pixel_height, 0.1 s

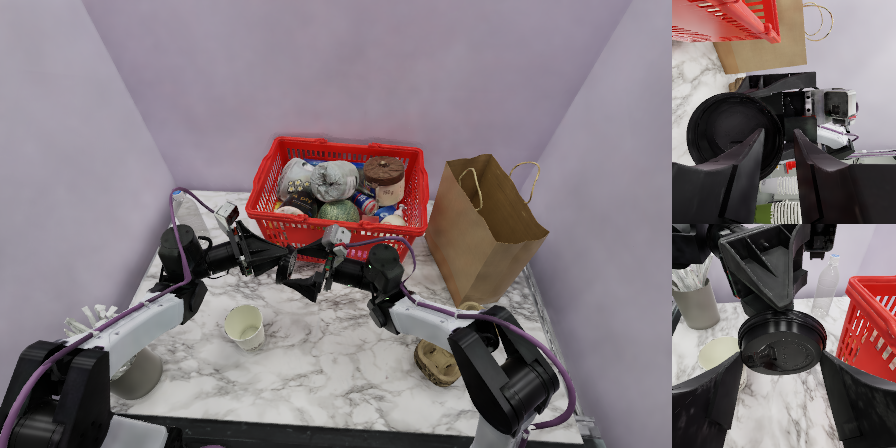R -86 606 393, -97 -11 23, 24 -6 97, 77. L -113 570 401, 90 2 43, 8 -99 -14, 30. Camera 833, 0 76 65, 100 -1 0

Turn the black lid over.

R296266229501498501497 L281253263500500500501
